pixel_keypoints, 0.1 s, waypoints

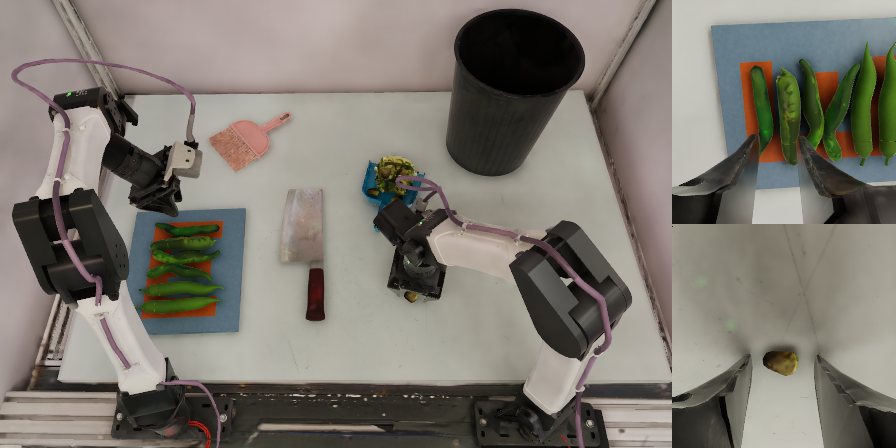R 147 129 1027, 10 28 95, 96 22 -16, 44. L -292 -38 981, 59 43 69, -1 85 -52, 26. Camera 968, -2 -51 -86

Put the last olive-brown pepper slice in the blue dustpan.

R579583501561595500591606501 L285422501339487499344453502
